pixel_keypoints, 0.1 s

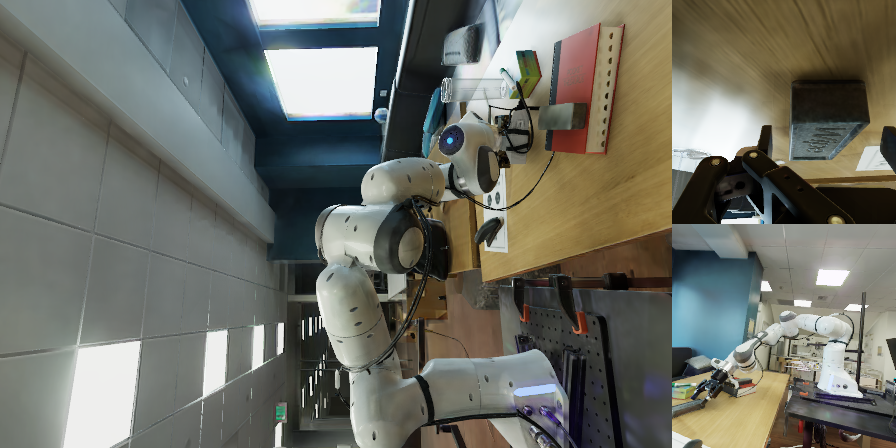R 519 -238 1099, 74 -13 65, 2 98 18, 82. Camera 499, -100 1 5

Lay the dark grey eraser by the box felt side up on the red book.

R662377504681349503679406505
